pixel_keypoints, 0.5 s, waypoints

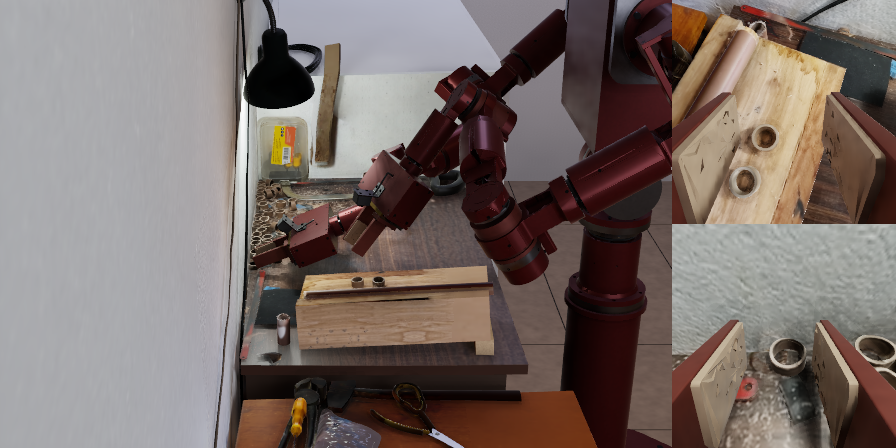R -134 58 2018, -92 37 16, 1 -39 92, 29. L 34 28 1783, -58 80 16, -30 -39 87, 35. Camera 890, 0 -92 -40

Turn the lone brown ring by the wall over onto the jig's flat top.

R480513502420558503422542500 L543423497514516503533535511
